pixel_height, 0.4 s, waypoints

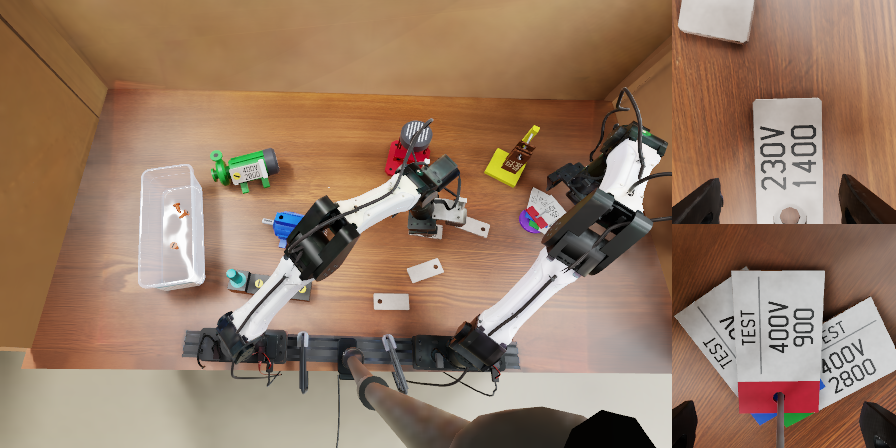R 559 840 385, -2 100 0, 50 0 -87, 79. L 231 891 347, 36 93 -3, -16 3 -99, 55. Camera 930, -1 93 36, 100 1 0

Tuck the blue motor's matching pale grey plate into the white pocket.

R562201090500500500501 L424227018497500503501
